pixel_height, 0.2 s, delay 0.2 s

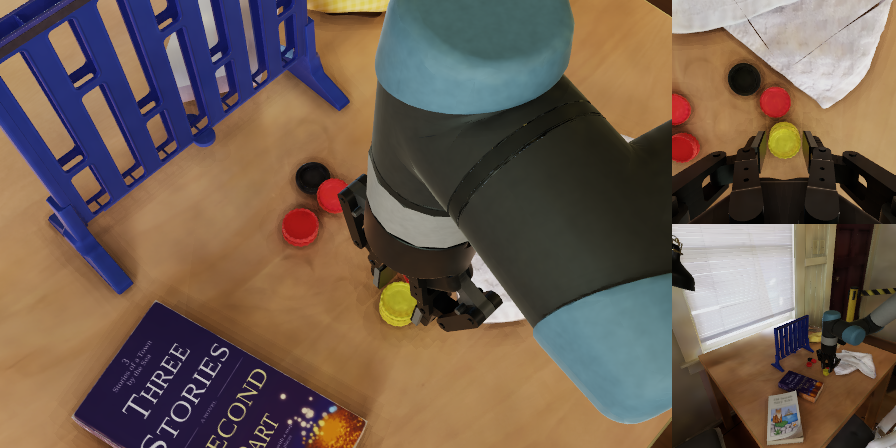R 58 497 194, 0 100 0, 68 0 -73, 34. Camera 536, 1 89 45, 100 -1 0

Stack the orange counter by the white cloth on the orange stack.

R412276048500500501508
